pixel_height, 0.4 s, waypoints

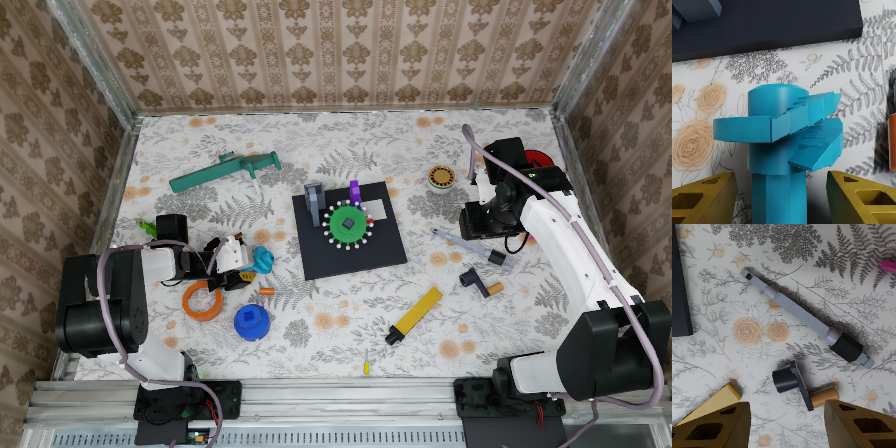R 260 800 445, -4 96 26, 99 1 11, 36. L -213 935 440, 72 62 31, 23 22 -95, 44. Camera 965, -2 87 50, 100 2 0

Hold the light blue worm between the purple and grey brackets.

R481229165500500500501 L248264033499500500456
